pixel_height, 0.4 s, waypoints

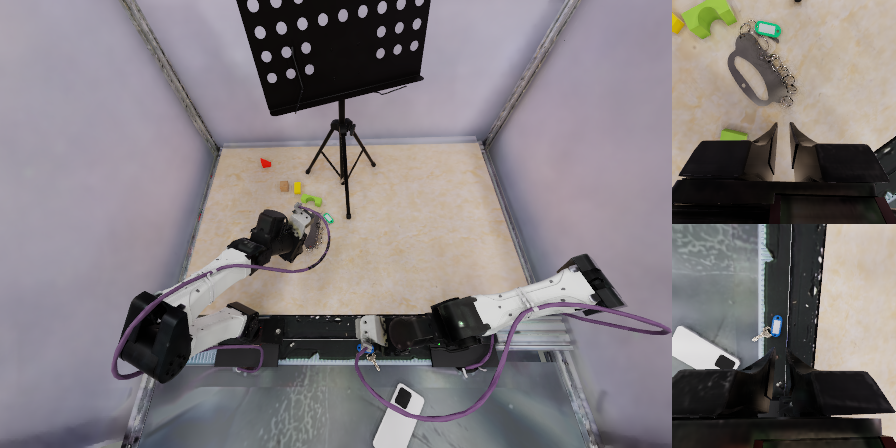R 87 768 77, -65 76 -3, -5 0 100, 16. L -150 794 354, 44 76 48, 75 -1 -66, 17. Camera 860, -3 87 48, 100 4 0

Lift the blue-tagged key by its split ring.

R384345084501496497499 L298248066500500500499
